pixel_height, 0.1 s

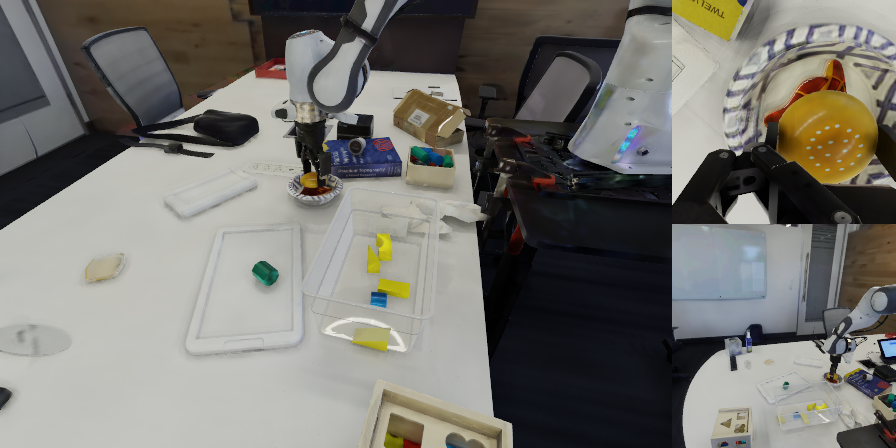R -58 454 804, 3 100 1, 54 -1 -84, 71. Camera 510, 0 60 80, 100 0 0

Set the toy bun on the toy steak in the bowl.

R314177059499498502460
